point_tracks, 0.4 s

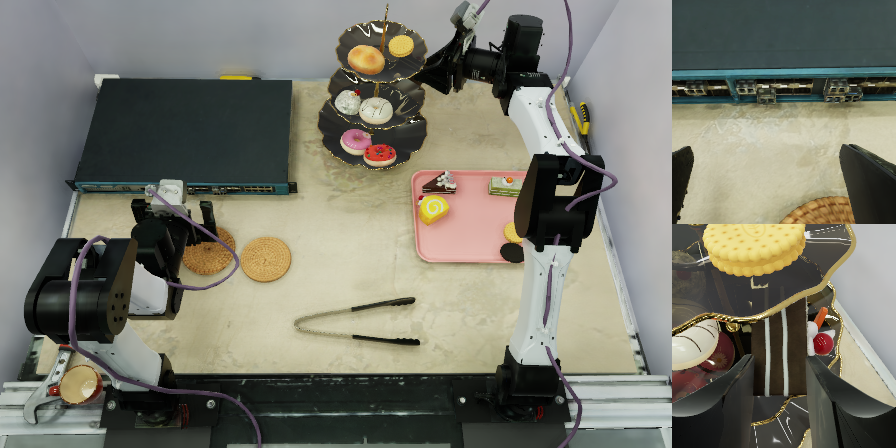R 174 -309 1021, -88 -31 36, 44 -80 40, 29. L -302 -30 1032, 0 -75 66, 100 3 4, 88. Camera 954, 1 -47 -88
0: (483.2, 81.1, 0.978)
1: (419.1, 77.1, 1.011)
2: (428.3, 60.2, 1.031)
10: (173.0, 256.1, 0.952)
11: (212.5, 209.7, 1.034)
12: (158.3, 208.1, 1.030)

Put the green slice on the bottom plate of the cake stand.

0: (477.4, 88.5, 0.997)
1: (412.9, 87.8, 1.025)
2: (424.4, 66.4, 1.053)
10: (173.0, 256.1, 0.952)
11: (212.4, 209.7, 1.034)
12: (158.2, 208.0, 1.030)
